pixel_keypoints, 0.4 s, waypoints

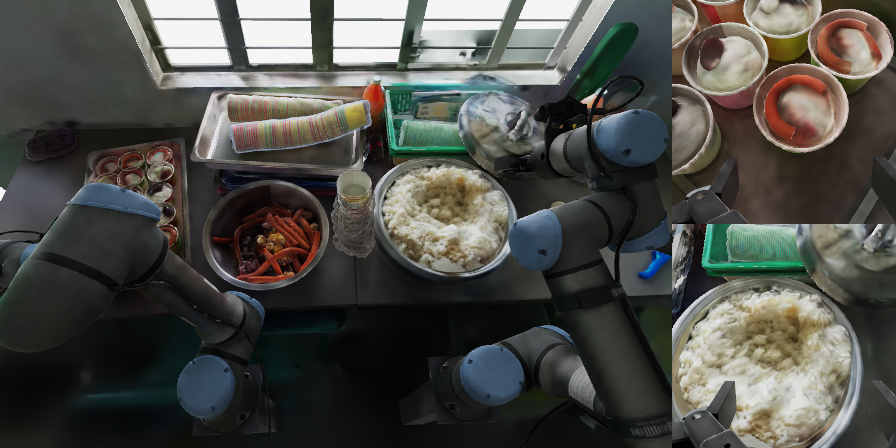R 390 -118 813, -3 -1 100, 100 1 3, 88. L -654 82 1092, 33 3 94, 80 52 -30, 88. Camera 1081, 1 -52 -86

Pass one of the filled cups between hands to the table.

L257543560305556555283527554
